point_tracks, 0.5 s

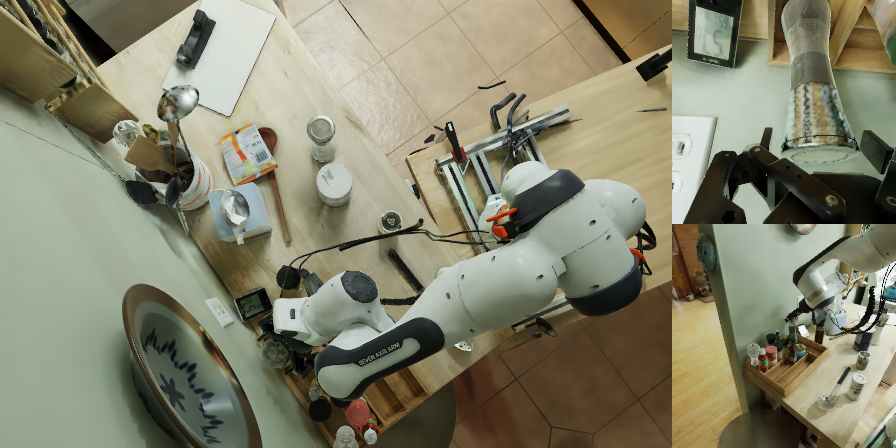R -135 285 1144, -51 51 69, 64 76 -9, 88. Camera 1343, 0 -10 -100
0: (299.7, 334.7, 1.061)
1: (258.7, 335.5, 1.148)
2: (289.9, 374.1, 1.139)

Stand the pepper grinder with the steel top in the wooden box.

0: (307.9, 328.8, 1.040)
1: (265.8, 330.0, 1.129)
2: (297.7, 369.3, 1.119)
